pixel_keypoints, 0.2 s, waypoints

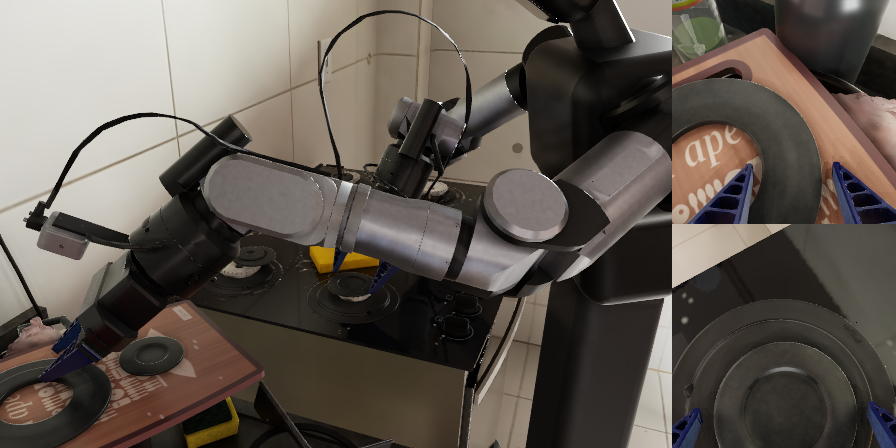R 30 92 1029, -46 89 0, -61 -32 72, 95. L -298 142 632, -79 60 11, -18 -39 90, 49. Camera 521, -1 -92 -40

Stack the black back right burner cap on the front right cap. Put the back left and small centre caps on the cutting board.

R549487500538598502498562498 L305598499227670502211732496
